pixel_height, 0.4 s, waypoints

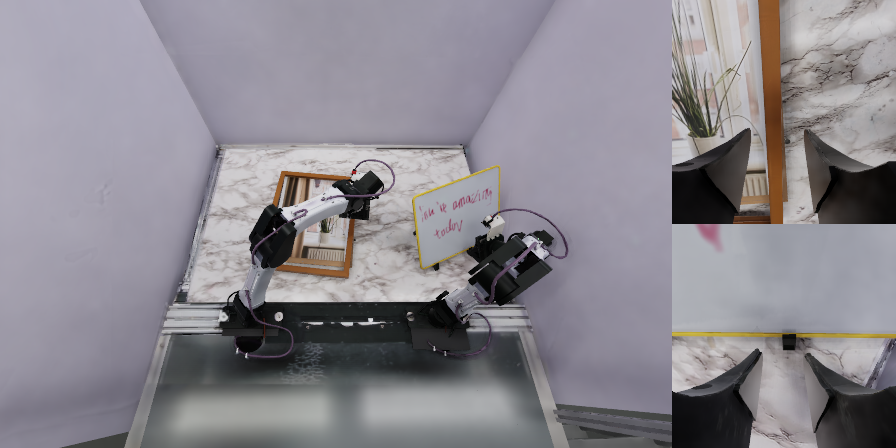R 504 903 411, -31 69 65, 91 2 41, 40. L 75 861 529, 10 86 51, 99 -4 -13, 50. Camera 959, 1 87 49, 100 -1 0

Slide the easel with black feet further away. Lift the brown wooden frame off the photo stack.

R475250040501501498498 L353220058498499505499
